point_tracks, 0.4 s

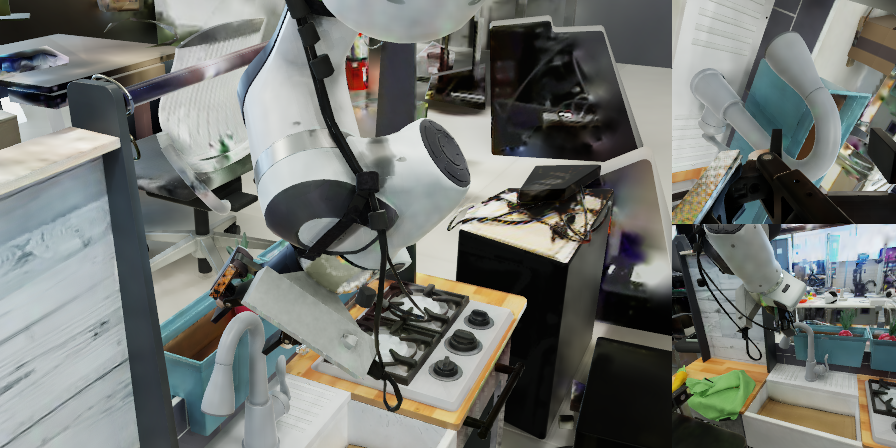R -104 119 861, -57 53 63, -79 -55 -26, 61. Camera 668, 0 -92 -40
0: (301.8, 279.0, 0.786)
1: (273.0, 349.1, 0.871)
2: (213.2, 311.5, 0.850)

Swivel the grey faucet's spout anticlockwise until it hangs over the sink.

0: (291.2, 285.9, 0.798)
1: (257.0, 350.5, 0.882)
2: (210.7, 320.6, 0.865)
